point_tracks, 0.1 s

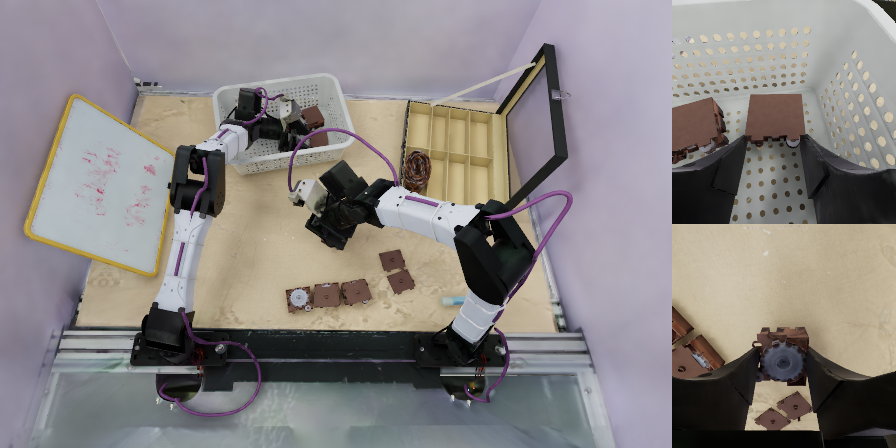R -8 22 1006, -47 21 85, 38 -83 42, 49. L -74 -231 1190, 96 4 29, 10 89 -45, 57. Camera 975, 4 -46 -89
0: (358.9, 222.2, 0.903)
1: (326.9, 245.6, 0.991)
2: (338.0, 221.1, 1.020)
10: (266.5, 137.2, 1.156)
11: (310.5, 152.7, 1.173)
12: (308.6, 130.8, 1.207)

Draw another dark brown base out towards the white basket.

0: (343.4, 219.4, 0.909)
1: (320.7, 227.6, 1.016)
2: (328.5, 221.4, 1.025)
10: (266.5, 137.2, 1.156)
11: (310.0, 146.7, 1.182)
12: (309.1, 136.4, 1.198)
